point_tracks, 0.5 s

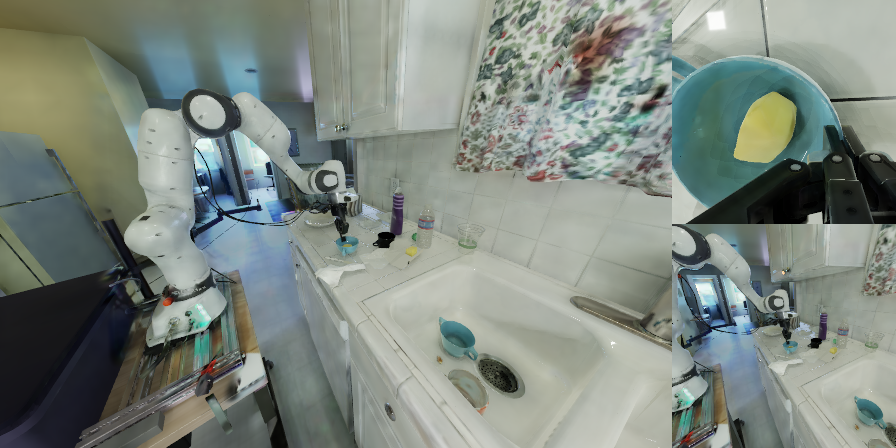R 33 68 874, 13 97 22, -33 -16 93, 4. Camera 656, -6 -92 -39
0: (339.8, 213.3, 0.848)
1: (344.1, 239.2, 0.862)
2: (342.2, 238.0, 0.885)

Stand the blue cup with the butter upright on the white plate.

0: (331.0, 195.9, 0.905)
1: (335.0, 220.4, 0.921)
2: (333.7, 219.8, 0.940)
